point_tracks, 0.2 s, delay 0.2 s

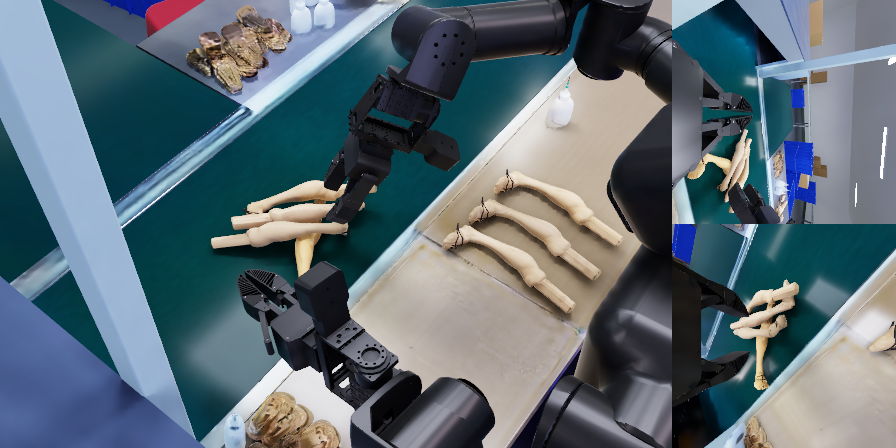R -7 -34 1214, -44 58 69, 5 78 -62, 62. L -111 77 986, -65 -41 64, 75 -50 44, 5. Camera 1025, -1 -64 -77
0: (367.5, 154.6, 1.132)
1: (330.7, 183.6, 1.240)
2: (333.1, 222.8, 1.189)
10: (308.9, 330.5, 0.909)
11: (258.0, 278.8, 0.991)
12: (242.6, 289.1, 0.980)

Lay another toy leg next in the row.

0: (363.9, 170.7, 1.150)
1: (327.7, 200.7, 1.251)
2: (329.1, 226.1, 1.223)
10: (308.9, 330.5, 0.909)
11: (257.9, 278.8, 0.991)
12: (242.7, 289.1, 0.980)
